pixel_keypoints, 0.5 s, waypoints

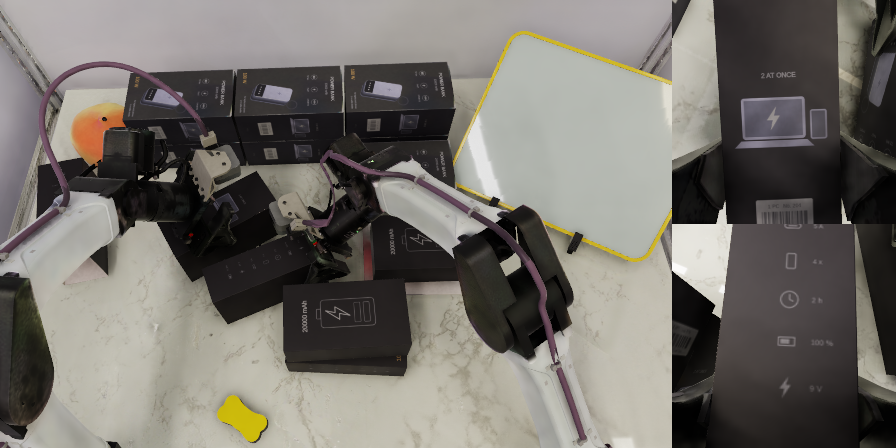R -57 69 876, -75 59 29, -43 -78 46, 59. L -187 -8 878, 64 0 77, 51 74 -43, 75. Camera 850, -2 -47 -89

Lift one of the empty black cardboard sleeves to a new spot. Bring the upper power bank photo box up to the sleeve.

R525483462474577466457526460 L292475446375515455351453456
